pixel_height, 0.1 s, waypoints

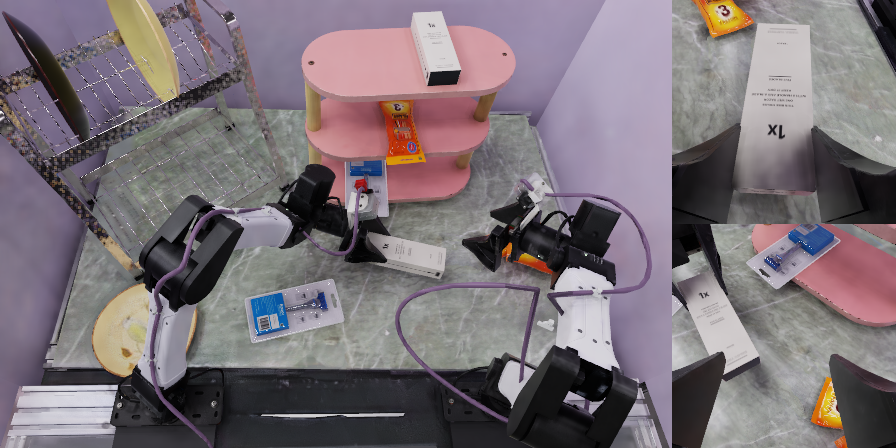R 288 767 462, -70 27 66, 69 2 72, 87. L 109 854 469, 96 22 -20, -19 -7 -98, 55. Camera 958, 1 85 52, 100 -1 0

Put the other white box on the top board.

R482228191499500500501 L368231151506480497460
